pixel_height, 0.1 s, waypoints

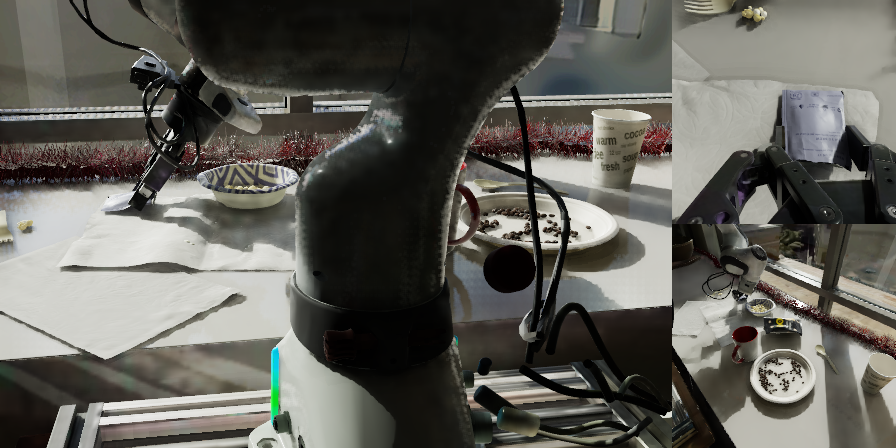R -279 327 983, -58 81 -12, -17 2 99, 56. Camera 347, 0 35 94, 100 -1 0

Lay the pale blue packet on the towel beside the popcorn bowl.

R140197020500501499460
